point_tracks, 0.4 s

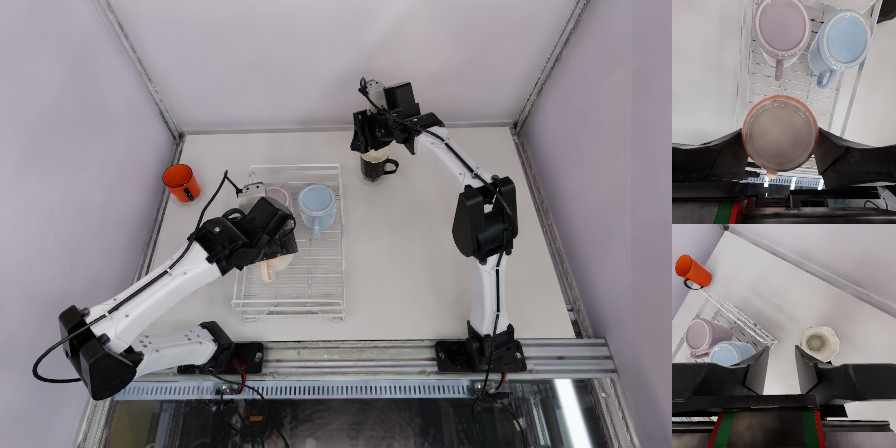R 65 -217 997, -57 -18 80, 78 -41 47, 42. L -152 49 862, -2 -15 99, 98 -21 -1, 84. Camera 953, -4 -51 -86
0: (391.6, 142.4, 0.901)
1: (351.4, 146.0, 0.982)
2: (369.0, 138.7, 1.011)
10: (260.4, 258.0, 0.743)
11: (291.9, 240.4, 0.861)
12: (247.6, 250.0, 0.863)

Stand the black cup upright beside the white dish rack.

0: (385.2, 143.6, 0.936)
1: (354.4, 152.8, 1.037)
2: (371.1, 140.7, 1.053)
10: (259.2, 265.3, 0.767)
11: (276.2, 245.8, 0.885)
12: (249.3, 250.8, 0.880)
